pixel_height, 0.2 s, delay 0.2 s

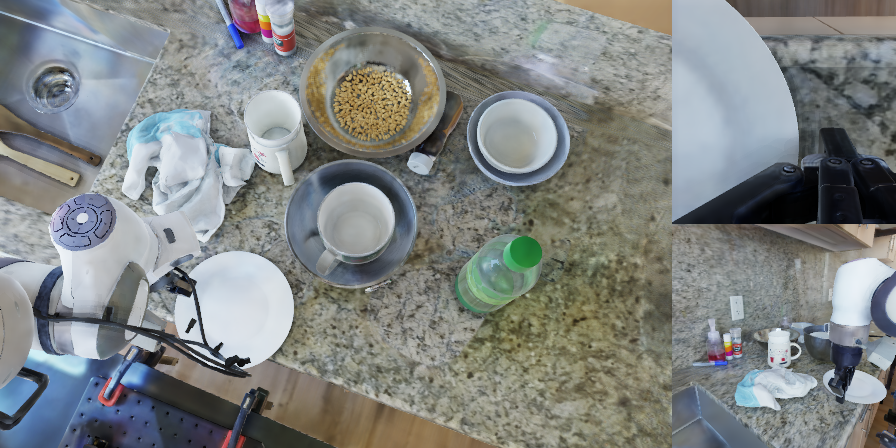R -270 953 180, 0 100 -1, -93 0 36, 1. Camera 1145, 0 96 28, 100 0 0

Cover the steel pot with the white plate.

R188292187501499500499
